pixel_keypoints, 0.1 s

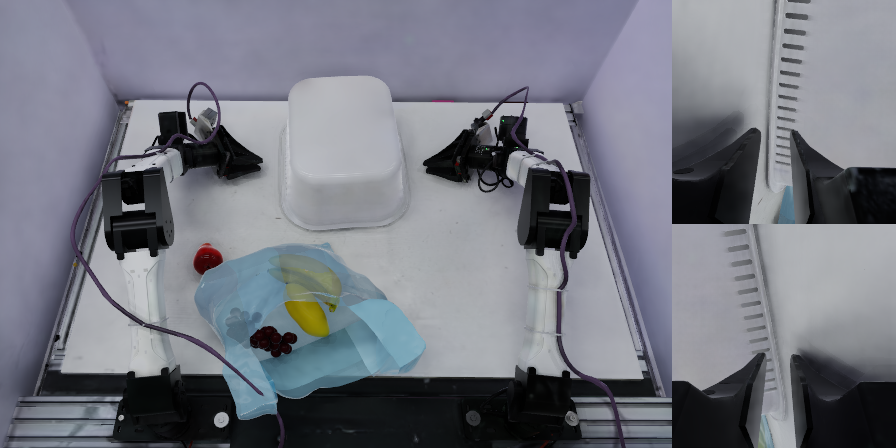R 221 -138 1194, -82 -16 55, 37 59 72, 21. L -187 -144 1184, 82 -16 54, 37 -57 -73, 21. Camera 974, -1 -51 -86

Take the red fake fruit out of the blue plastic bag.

R646417497593399495598418500 L371417501423399499419419503
